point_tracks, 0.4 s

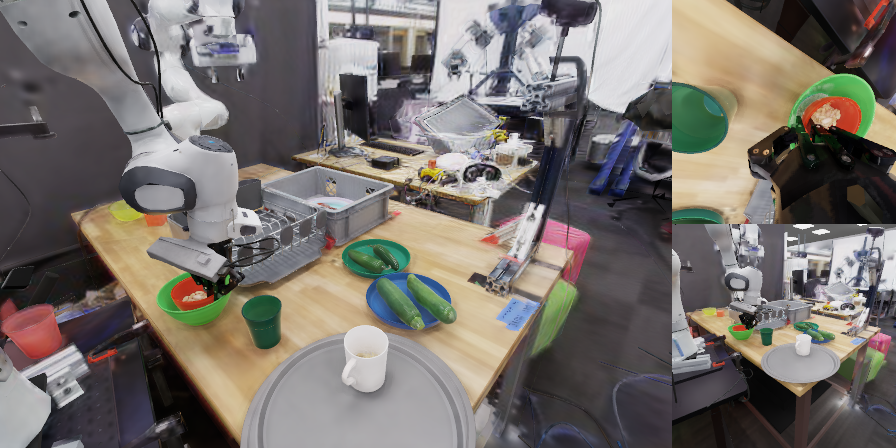R -262 160 717, -16 86 49, -93 -30 22, 13. Camera 497, -5 -90 -44
0: (213.4, 252.6, 0.658)
1: (221.3, 300.5, 0.713)
2: (208.5, 295.3, 0.721)

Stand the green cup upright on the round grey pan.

0: (213.2, 251.6, 0.657)
1: (221.8, 299.4, 0.713)
2: (208.8, 294.2, 0.721)
